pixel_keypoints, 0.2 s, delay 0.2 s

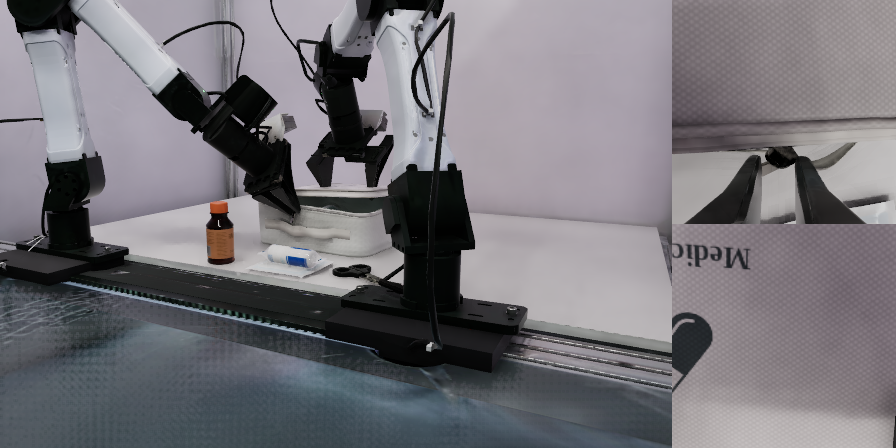R 28 -68 1021, 21 79 57, 88 9 -46, 85. L -77 -34 967, 61 47 64, 78 -23 -58, 11. Camera 237, 0 -98 -19

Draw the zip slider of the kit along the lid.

R502370501488455498542460495 L410415499463468500452473497
